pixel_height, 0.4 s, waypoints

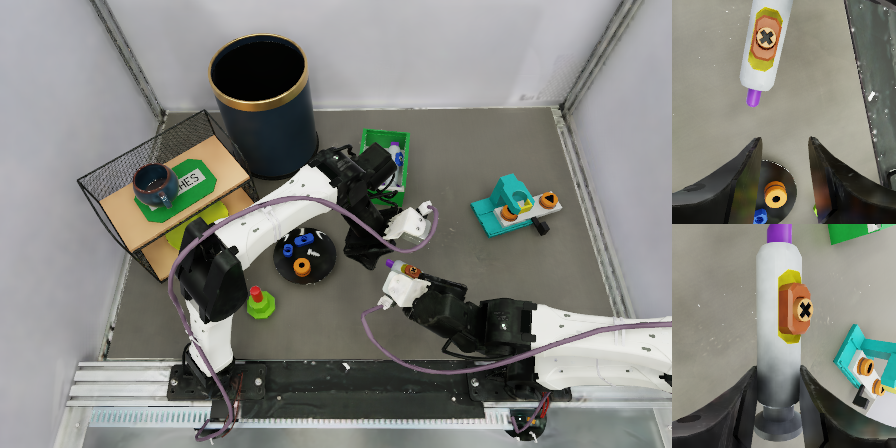R 165 839 317, -32 61 73, 40 -61 68, 32. L 54 793 365, 50 81 -31, -32 -16 -93, 39. Camera 965, -3 87 48, 100 3 0

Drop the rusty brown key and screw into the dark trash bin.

R432287126500500500468 L406258182504521481501
